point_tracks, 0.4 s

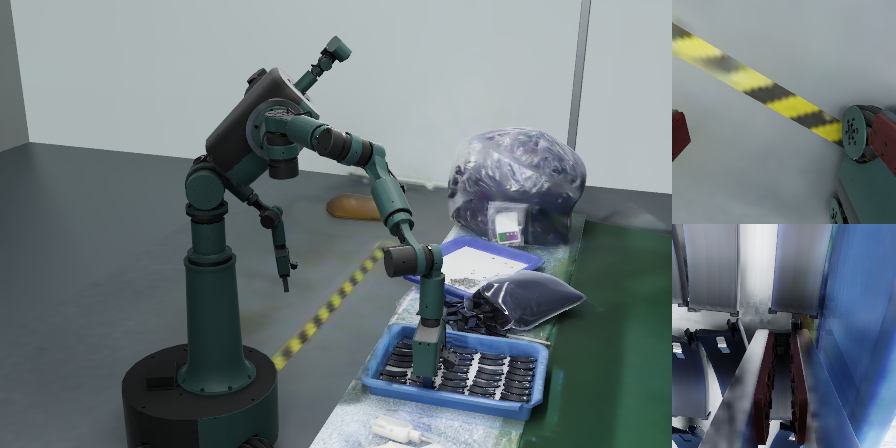R 182 324 1559, 0 94 34, -25 33 -91, 6. L -187 218 2897, 10 93 36, 14 35 -93, 86. Base. Camera 864, 0 -94 -34
0: (430.2, 333.8, 1.518)
1: (428.9, 384.6, 1.571)
2: (427.0, 391.4, 1.547)
10: (281.1, 253.4, 2.854)
11: (286.4, 289.3, 2.848)
12: (284.1, 277.4, 2.946)
base: (0.000, 0.000, 0.000)

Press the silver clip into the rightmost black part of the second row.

0: (430.3, 322.7, 1.509)
1: (429.3, 372.9, 1.567)
2: (426.6, 382.2, 1.534)
10: (281.2, 253.4, 2.854)
11: (286.4, 289.3, 2.848)
12: (284.1, 277.4, 2.946)
